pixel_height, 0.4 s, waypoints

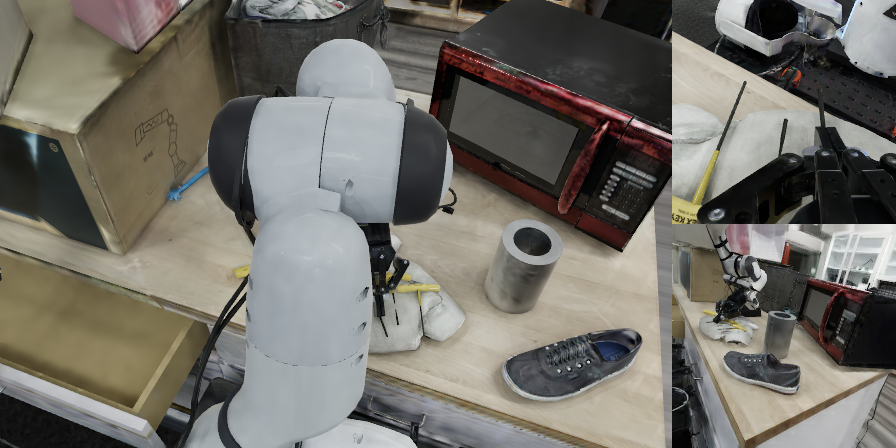R 71 791 490, 12 54 -83, -97 -10 -21, 3. Camera 854, 0 76 66, 100 1 0

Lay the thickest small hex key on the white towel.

R378309064499500499497
